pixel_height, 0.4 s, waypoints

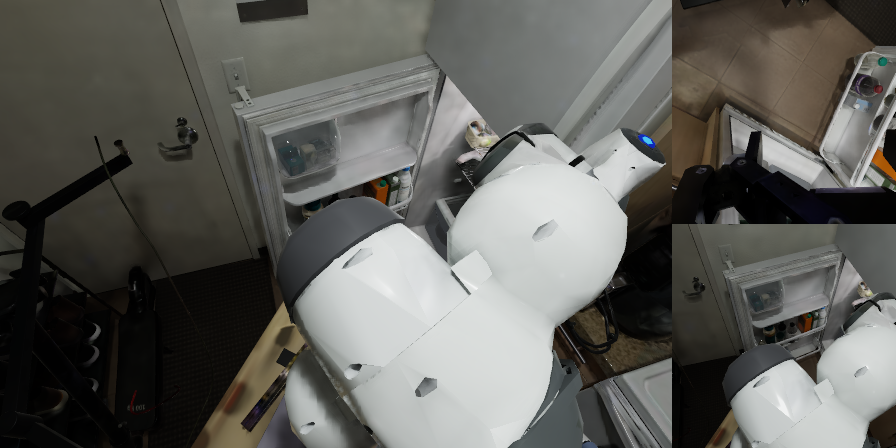R 335 637 397, -24 97 8, -74 -23 63, 88. Camera 950, 0 80 60, 100 0 0

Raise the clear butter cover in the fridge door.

R436234255505539555500
